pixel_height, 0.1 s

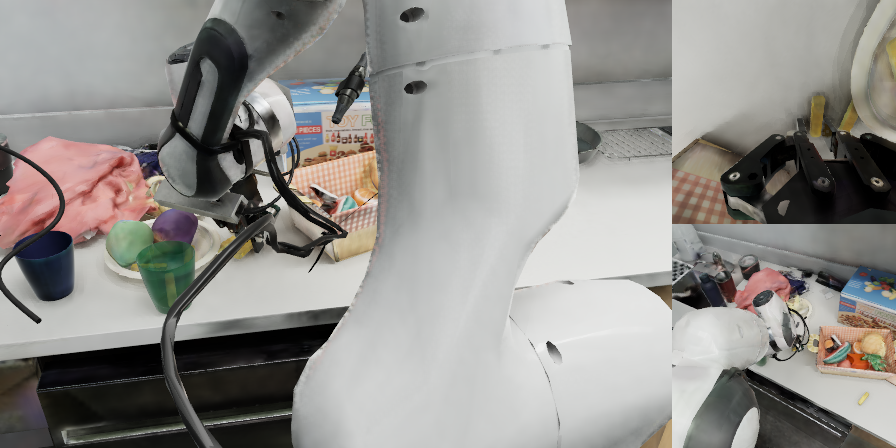R -140 515 853, 12 96 24, -90 1 43, 25. Camera 727, 0 49 87, 100 0 0

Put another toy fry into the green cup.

R248240212500500500501
